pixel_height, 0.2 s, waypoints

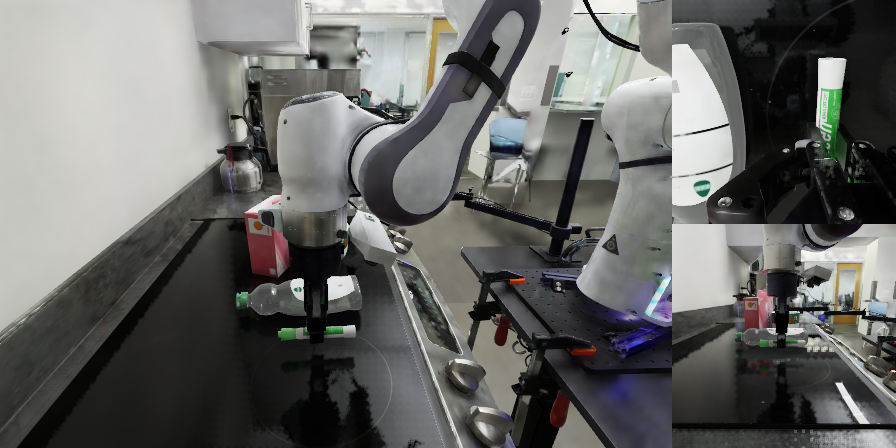R -30 364 406, 0 100 -1, 7 -1 -100, 17. Camera 403, 0 40 91, 100 0 0

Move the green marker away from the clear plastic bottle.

R297293128500541498483
